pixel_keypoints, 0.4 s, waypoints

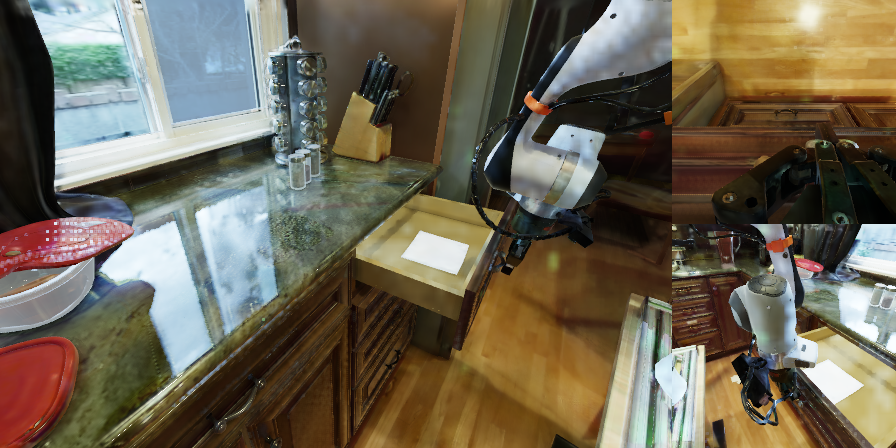R 418 110 769, -12 84 53, -56 39 -73, 0. Camera 338, 0 -87 -48

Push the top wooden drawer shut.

R680502522659558521657562528
